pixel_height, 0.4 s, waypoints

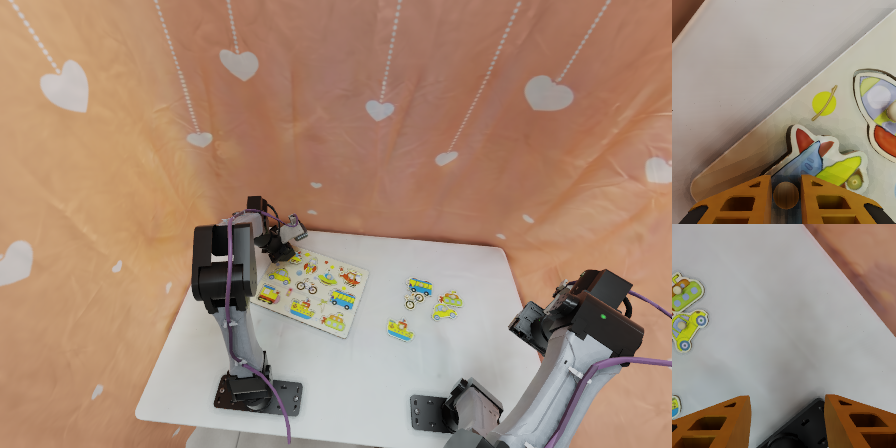R 419 600 202, 26 93 25, 70 0 -71, 33. L -120 782 518, 45 86 25, 49 0 -87, 11. Camera 811, 2 78 63, 100 -3 0

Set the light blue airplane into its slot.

R531336211500500500501 L290252027500500500489
